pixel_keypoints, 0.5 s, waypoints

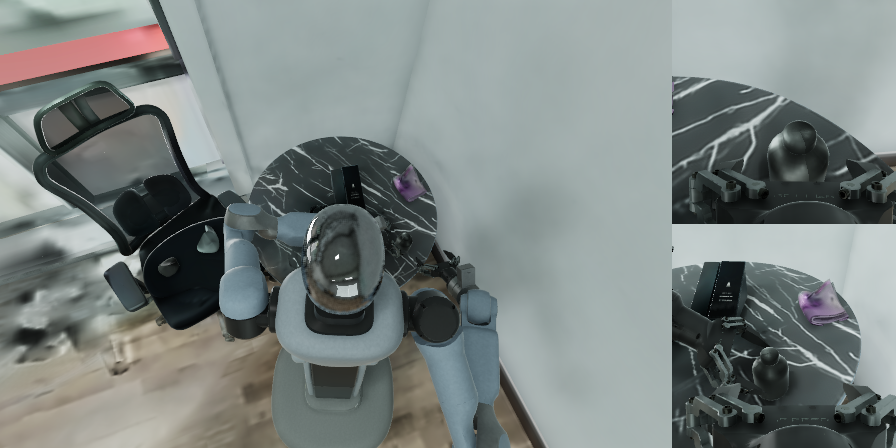R 329 106 1227, -23 -42 88, 96 -22 15, 103. L 264 65 1366, 73 13 67, 25 86 -45, 103. Camera 1282, 1 -47 -88

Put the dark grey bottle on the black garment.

L550522508575547508564506508
